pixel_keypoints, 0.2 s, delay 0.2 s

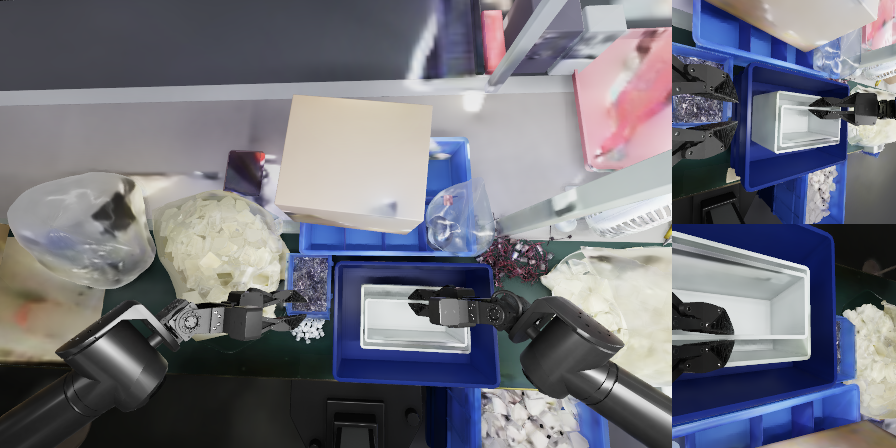R 194 196 731, -47 14 87, 3 -98 18, 5. L -76 189 642, 72 14 68, -2 98 -18, 24. Camera 920, -7 -18 -98

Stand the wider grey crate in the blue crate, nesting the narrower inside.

R613623505576621505575611503 L418631500466643499467609501
